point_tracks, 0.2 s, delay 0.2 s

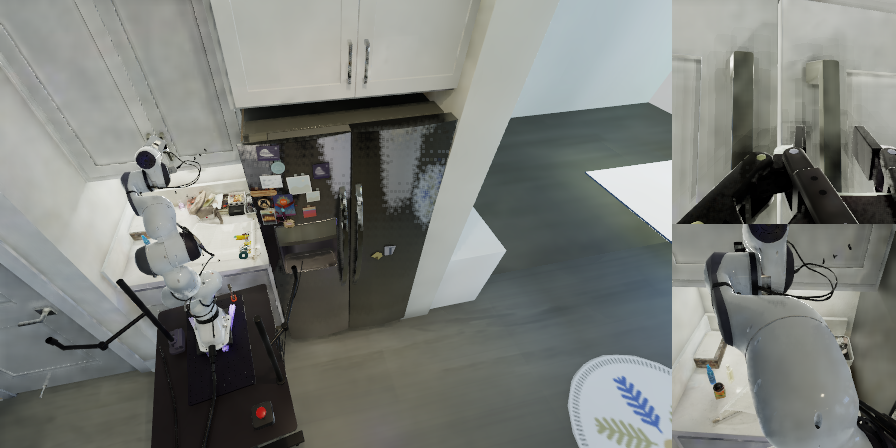R -890 -354 1535, -40 -30 87, -90 32 -30, 37. Camera 1503, 0 -69 -72
0: (151.6, 154.3, 1.431)
1: (160.5, 150.3, 1.544)
2: (148.0, 153.2, 1.527)

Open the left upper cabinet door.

0: (151.7, 154.3, 1.432)
1: (156.6, 151.2, 1.539)
2: (152.2, 152.2, 1.533)
